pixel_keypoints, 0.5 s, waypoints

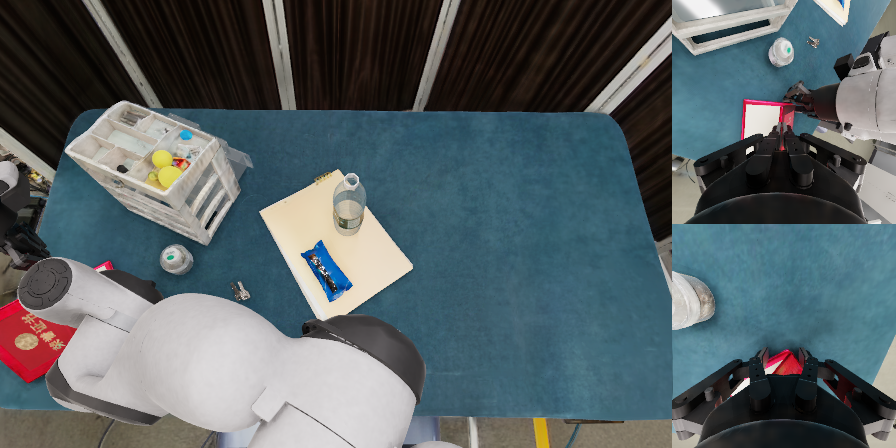R -420 190 824, -14 35 93, -1 94 -35, 48. L -508 77 726, 34 63 70, 55 47 -69, 2. Camera 856, 0 -35 -93

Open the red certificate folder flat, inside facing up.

R279622481304614482299660484 L150478561201554538202548534
